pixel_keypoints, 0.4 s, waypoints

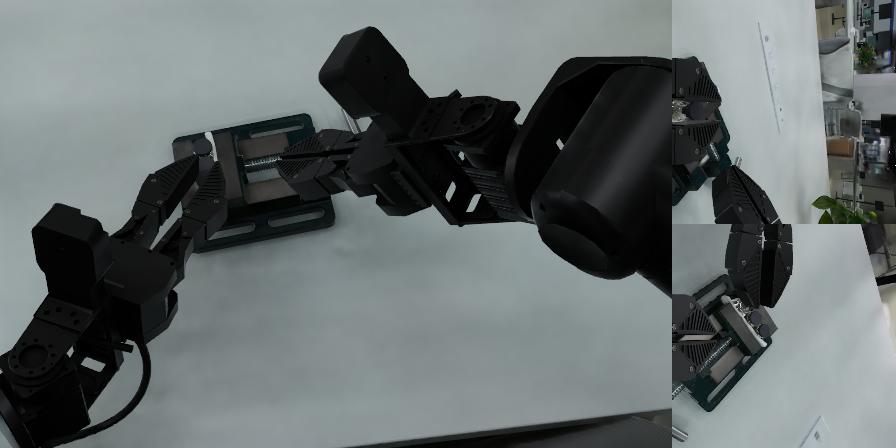R -38 -54 785, -64 0 77, 46 -80 39, 5. L -126 -44 783, 33 -67 67, 94 31 -15, 18. Camera 771, 0 -44 -90

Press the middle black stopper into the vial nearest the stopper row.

R546402500454427501465402499 L307567507380440508357429505
